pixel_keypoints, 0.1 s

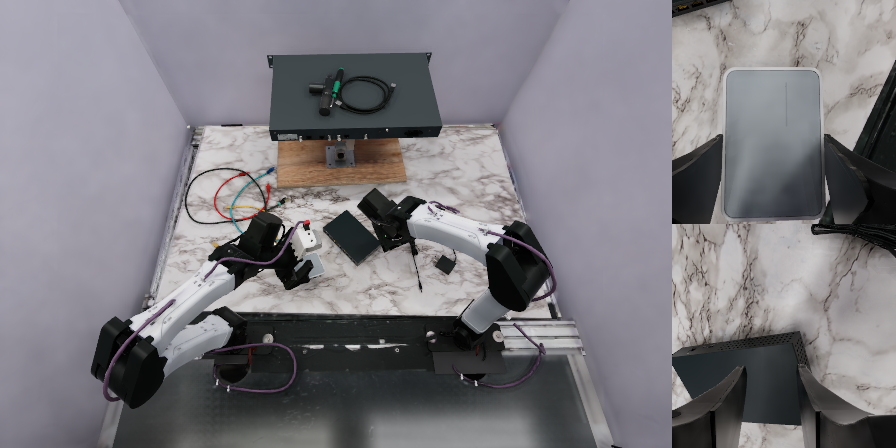R 139 33 962, 20 7 98, 38 91 -14, 36. L -90 113 893, 68 12 72, 40 77 -50, 70. Camera 933, 0 -49 -87

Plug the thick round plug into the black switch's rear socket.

R561513493558508494565531493 L439555507481584498475545493
